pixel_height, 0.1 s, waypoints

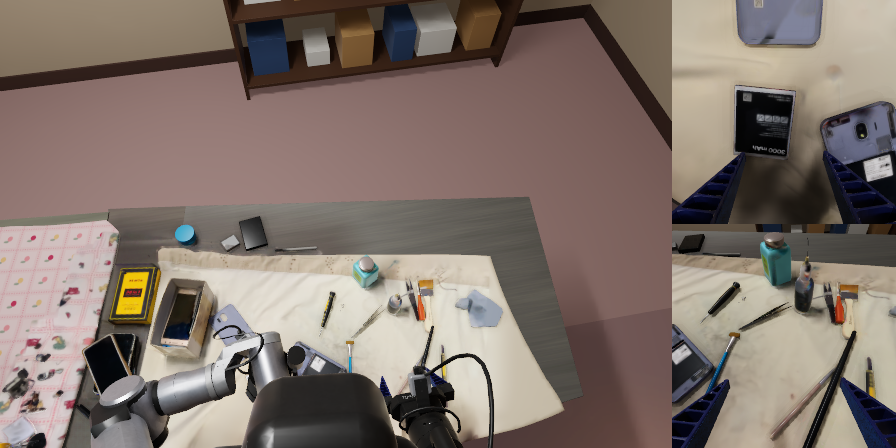R 153 1112 214, -19 56 81, 98 4 21, 103. L -161 1176 216, -13 98 12, 74 1 67, 73. Camera 1219, -1 87 49, 100 1 0

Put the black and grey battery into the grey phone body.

L265379045501508500509
